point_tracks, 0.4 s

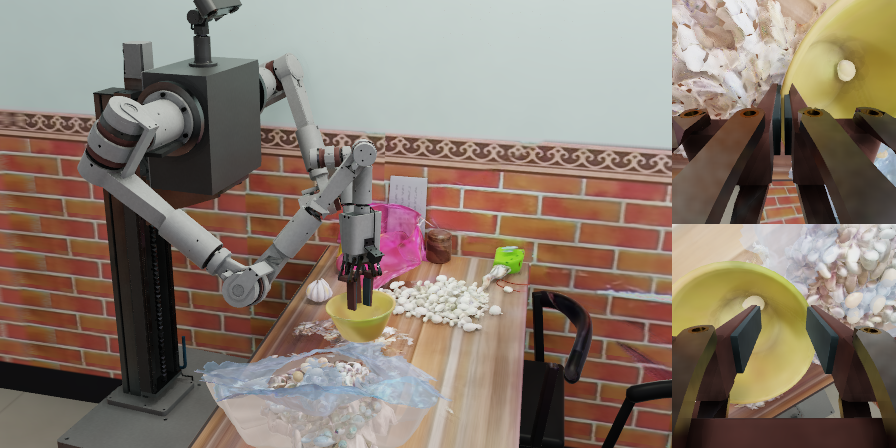R 50 163 1677, -1 98 19, -72 12 -69, 38. L 45 163 1795, 6 100 -2, 17 -3 -98, 2. Camera 904, 0 -94 -34
0: (360.9, 245.7, 1.654)
1: (369.2, 299.0, 1.697)
2: (350.1, 304.1, 1.657)
10: (352.6, 243.2, 1.797)
11: (357.0, 296.8, 1.784)
12: (355.1, 296.3, 1.805)

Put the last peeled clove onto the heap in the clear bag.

0: (370.7, 260.0, 1.697)
1: (378.7, 312.4, 1.736)
2: (360.6, 317.3, 1.694)
10: (353.1, 242.0, 1.796)
11: (357.3, 295.6, 1.783)
12: (355.6, 295.1, 1.803)
